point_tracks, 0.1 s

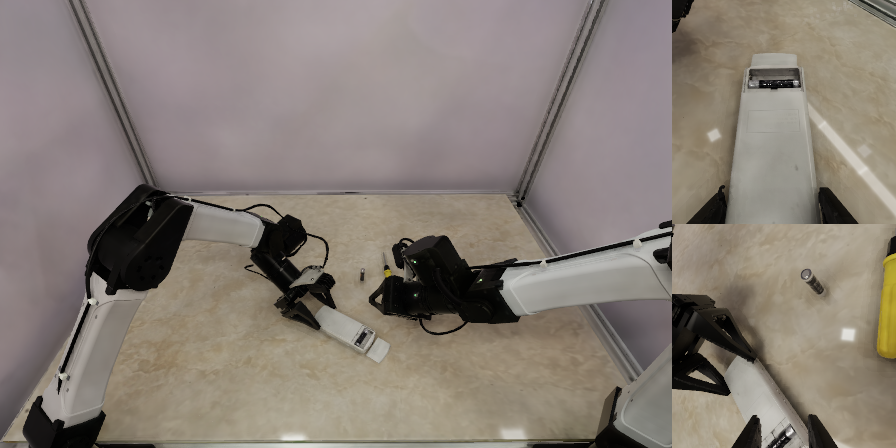R 88 153 696, -56 22 80, 82 28 50, 27. L -28 191 740, 69 73 4, -54 55 -63, 53. Camera 644, -1 -77 -64
0: (426.5, 298.0, 0.600)
1: (371.2, 298.7, 0.685)
2: (389.2, 302.7, 0.708)
10: (283.6, 273.4, 0.735)
11: (312.9, 326.9, 0.717)
12: (332.4, 302.3, 0.763)

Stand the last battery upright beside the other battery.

0: (430.0, 297.2, 0.589)
1: (373.0, 305.8, 0.668)
2: (390.6, 314.6, 0.686)
10: (282.5, 273.7, 0.733)
11: (317.4, 320.1, 0.729)
12: (325.9, 309.4, 0.749)
